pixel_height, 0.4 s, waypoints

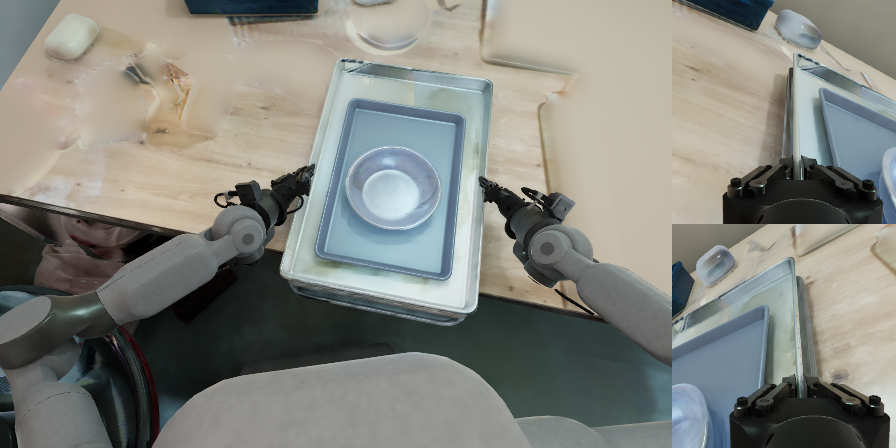R 338 858 479, -15 58 80, 86 47 -18, 11. L -59 863 517, 40 45 79, 87 -47 -17, 11. Camera 926, 0 92 39, 100 0 0

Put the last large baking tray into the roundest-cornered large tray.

R483181065499500500489 L312167063501501500489
